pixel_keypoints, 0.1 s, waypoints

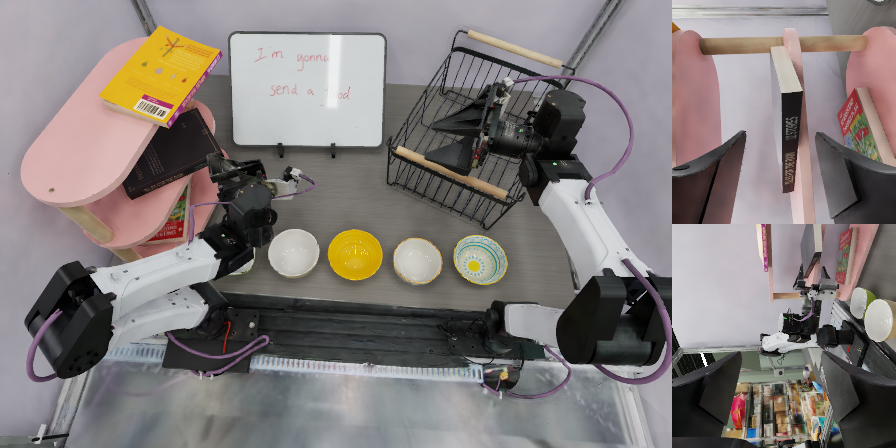R 177 -150 686, -93 -28 22, 7 45 89, 78. L -241 -113 810, -34 -78 53, 5 54 84, 62. Camera 887, 0 -46 -89

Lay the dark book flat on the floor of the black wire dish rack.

R669398497604343495595400502 L397485511395438513383396508
